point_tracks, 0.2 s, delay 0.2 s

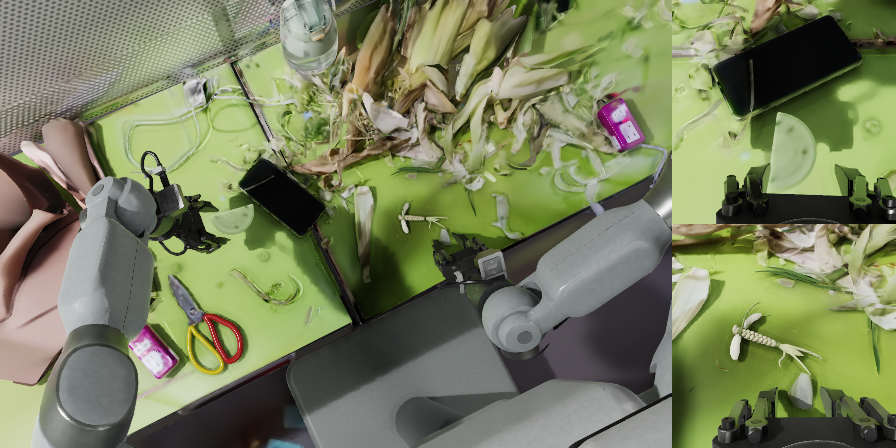R 211 30 1242, -21 -37 90, 94 -34 8, 41. L -218 3 1213, 37 5 93, 39 90 -21, 63. Camera 1230, 0 -21 -98
0: (469.5, 266.3, 1.134)
1: (430.2, 245.0, 1.240)
2: (459.3, 234.1, 1.245)
10: (183.4, 221.9, 1.102)
11: (228.7, 245.2, 1.204)
12: (213.3, 206.0, 1.222)

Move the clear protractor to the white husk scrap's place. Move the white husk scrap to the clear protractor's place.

0: (469.5, 266.3, 1.134)
1: (430.0, 245.1, 1.240)
2: (459.5, 234.0, 1.245)
10: (184.4, 211.0, 1.107)
11: (228.4, 237.6, 1.209)
12: (217.2, 196.7, 1.226)
